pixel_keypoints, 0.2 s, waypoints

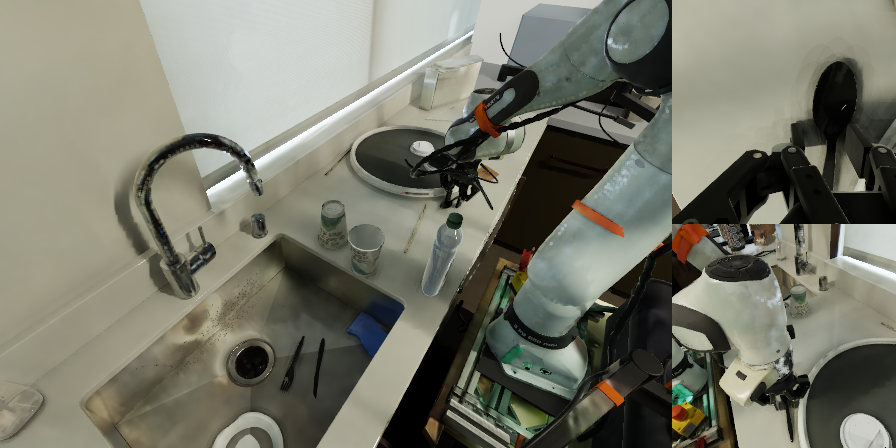R 370 -72 1014, 0 73 68, -62 -53 57, 36. Camera 824, 0 -73 -68

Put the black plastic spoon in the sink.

R627416501623469504610459498
